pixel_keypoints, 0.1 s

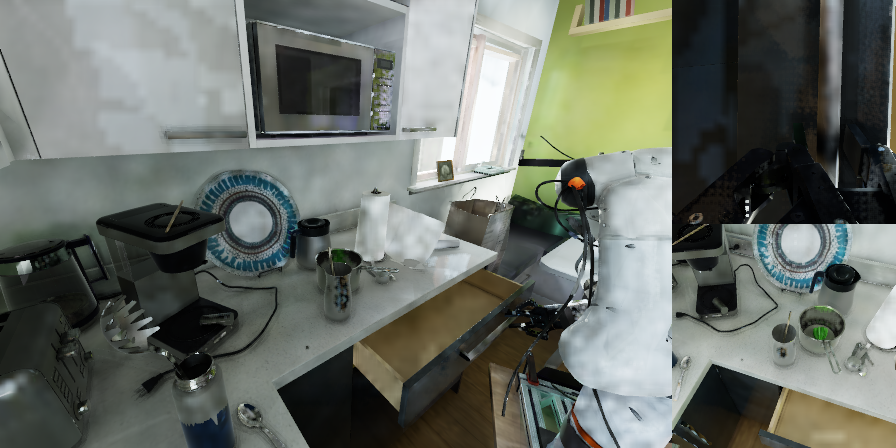R 607 335 935, -72 30 62, -32 -94 9, 34. Camera 565, 1 -93 -36

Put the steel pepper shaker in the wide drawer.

R727634467687655466679627470
